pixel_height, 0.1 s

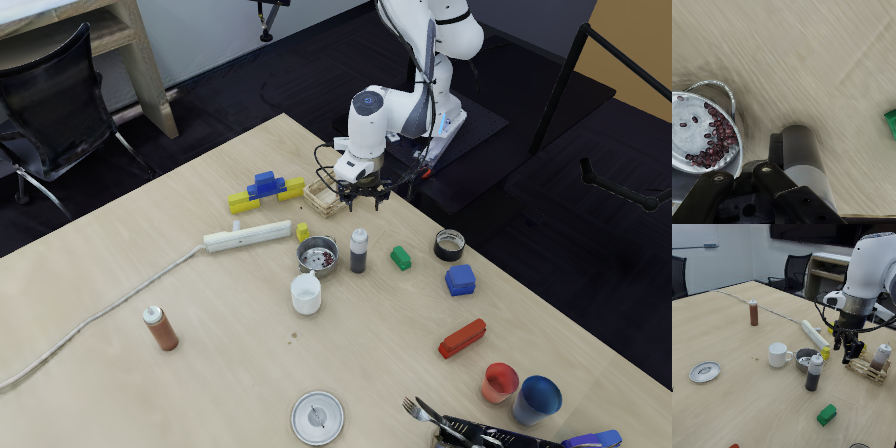R 78 946 869, 1 100 1, 100 -1 4, 66. Camera 1122, 0 76 65, 100 0 0

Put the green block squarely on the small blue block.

R392217178498462501499
